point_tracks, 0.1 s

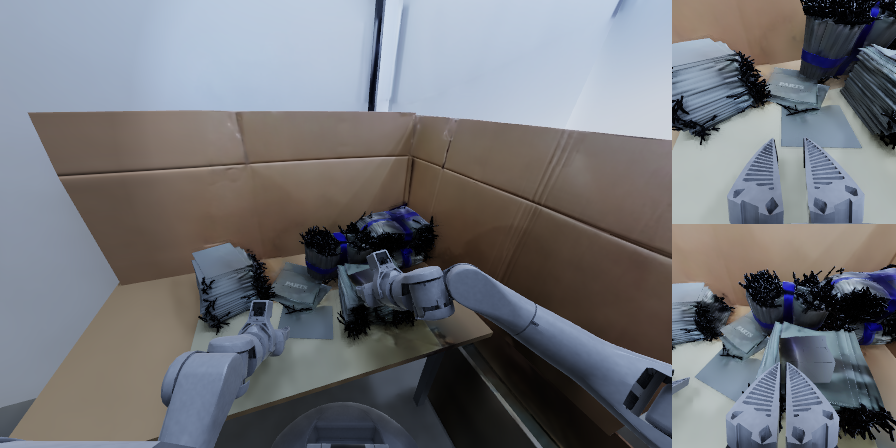R 82 204 733, -25 25 94, 94 -19 30, 8. L -178 323 705, 0 28 96, 100 -1 1, 49. Base. Camera 705, 0 -86 -51
0: (377.8, 289.2, 0.621)
1: (357.9, 289.9, 0.729)
2: (365.9, 287.6, 0.738)
10: (265.9, 338.3, 0.590)
11: (288.6, 330.5, 0.705)
12: (265.8, 330.7, 0.705)
base: (0.000, 0.000, 0.000)

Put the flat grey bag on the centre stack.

0: (375.9, 290.6, 0.623)
1: (357.5, 291.0, 0.732)
2: (363.3, 289.3, 0.738)
10: (265.9, 338.4, 0.590)
11: (288.7, 330.6, 0.705)
12: (265.8, 330.8, 0.705)
